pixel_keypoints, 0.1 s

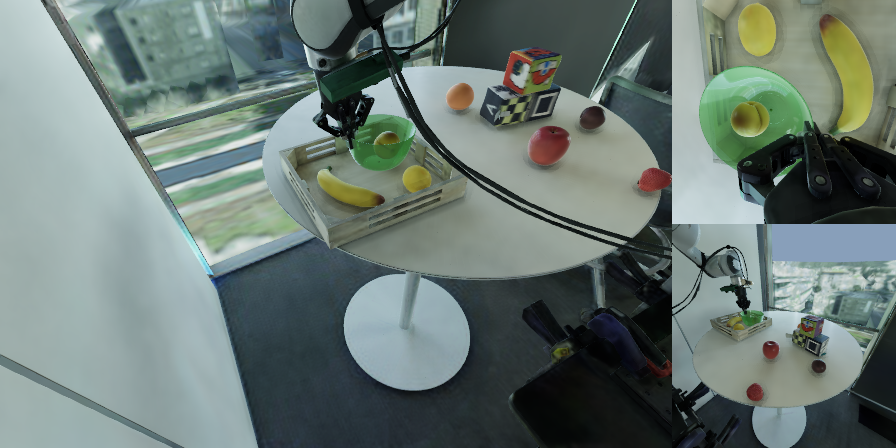R 31 -173 681, 22 67 71, -87 47 -17, 3. Camera 448, -8 -70 -71

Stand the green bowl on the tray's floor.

R500300508516376511509381514
